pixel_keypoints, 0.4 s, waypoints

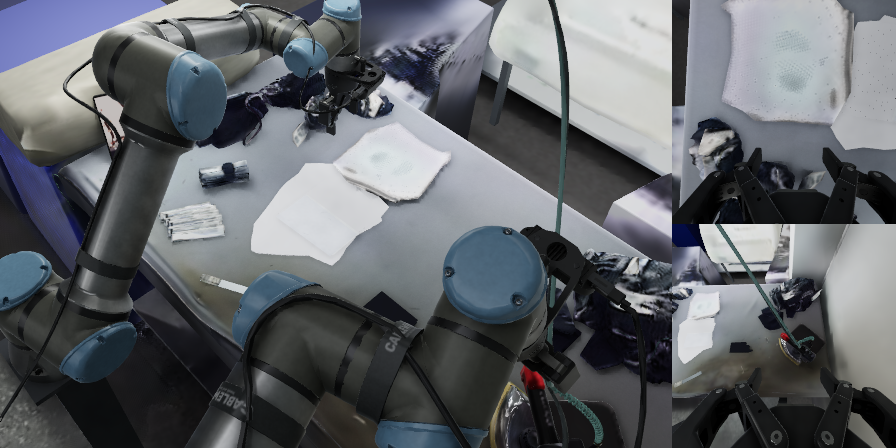R 213 142 779, 32 34 88, 68 57 -47, 88. L 15 -237 1565, 2 65 76, -57 63 -53, 88. Camera 1098, 0 -65 -76

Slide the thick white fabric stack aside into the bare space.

L514305515499383515527348513
